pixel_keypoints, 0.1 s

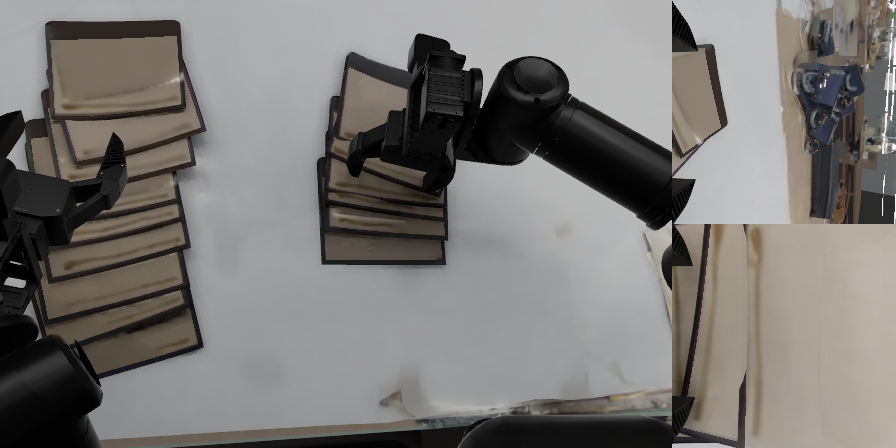R 76 -61 931, -20 39 90, 97 20 13, 94. L -284 -112 688, 12 -80 58, 97 22 10, 94. Camera 863, 19 -29 -94

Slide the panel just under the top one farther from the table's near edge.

R576381497513430497589453497
